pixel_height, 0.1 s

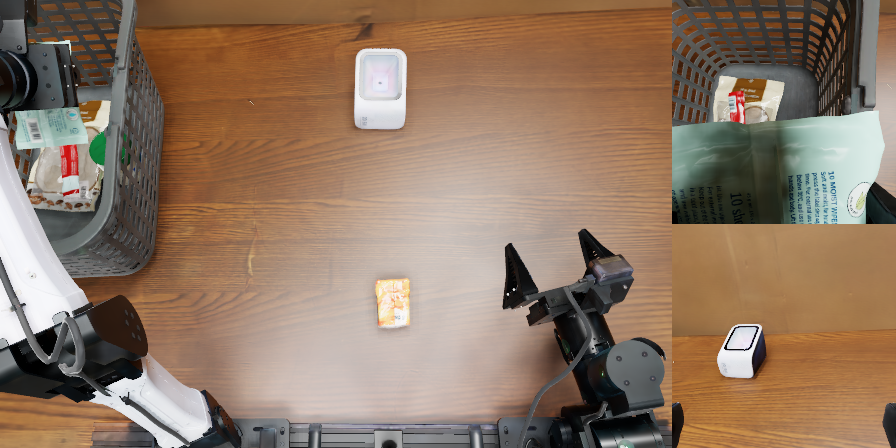R 235 712 218, -23 3 97, 96 16 22, 101. L -382 560 391, -15 81 57, 99 11 10, 68. Camera 915, -5 94 33, 100 5 0

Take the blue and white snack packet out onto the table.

R549246203500500500500 L068084355498499498493
